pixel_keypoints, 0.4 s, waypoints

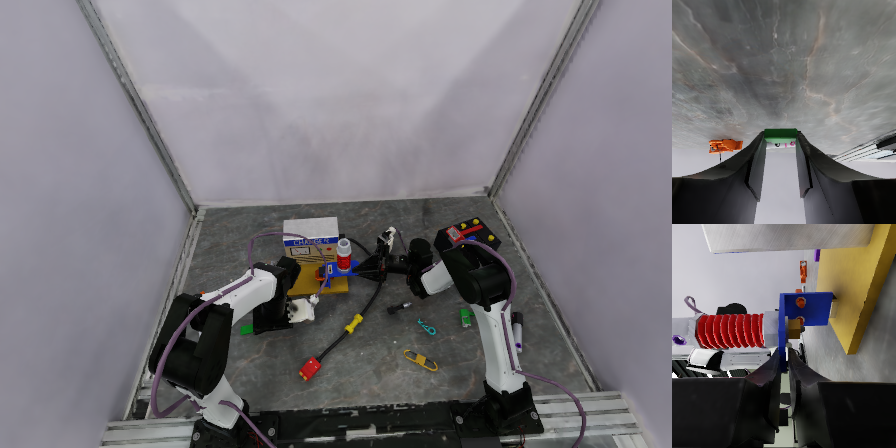R 65 135 945, -99 -10 13, 3 67 74, 6. L -213 284 876, -18 66 73, 19 75 -63, 31. Camera 893, -2 -66 -76

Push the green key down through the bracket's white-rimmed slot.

R557575498517565503517571496 L422578453441616470441606449
